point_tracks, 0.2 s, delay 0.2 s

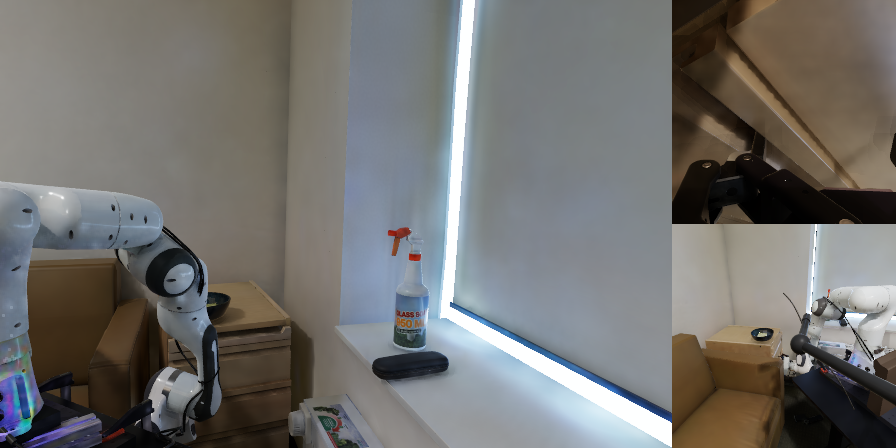R -413 522 1431, 11 6 99, 53 -85 -1, 90. Camera 498, 3 -99 -11
0: (187.3, 403.4, 1.312)
1: (194.7, 405.7, 1.432)
2: (213.1, 376.0, 1.431)

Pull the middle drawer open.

0: (187.0, 400.8, 1.311)
1: (194.1, 401.9, 1.432)
2: (212.8, 372.6, 1.428)
